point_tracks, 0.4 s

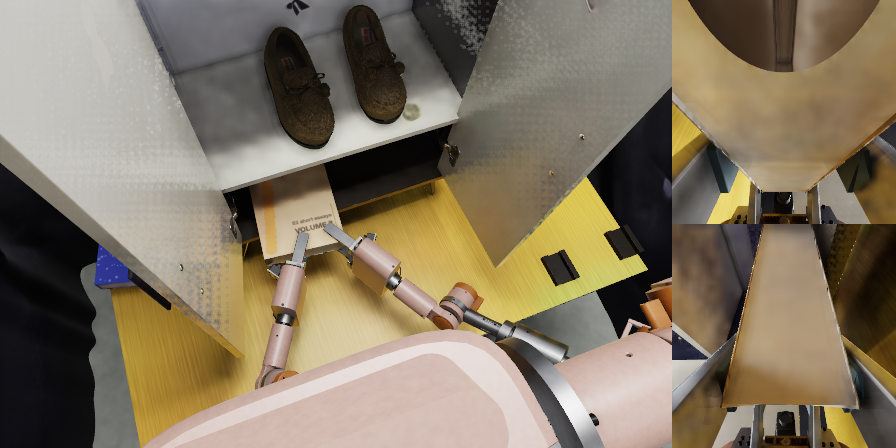R -10 22 1028, -77 -58 26, 0 41 91, 43. L -68 41 1019, 19 -89 41, 1 -42 -91, 43. Camera 1108, 0 -40 -91
0: (376.3, 268.8, 0.997)
1: (331.2, 228.4, 0.999)
2: (331.3, 240.1, 1.057)
10: (290.2, 298.4, 0.970)
11: (302.6, 237.8, 0.990)
12: (304.2, 249.2, 1.047)

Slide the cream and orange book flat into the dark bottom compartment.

0: (376.3, 247.3, 1.024)
1: (330.4, 214.7, 1.043)
2: (330.5, 218.6, 1.061)
10: (294.2, 280.9, 0.992)
11: (303.4, 225.8, 1.033)
12: (304.0, 229.7, 1.051)
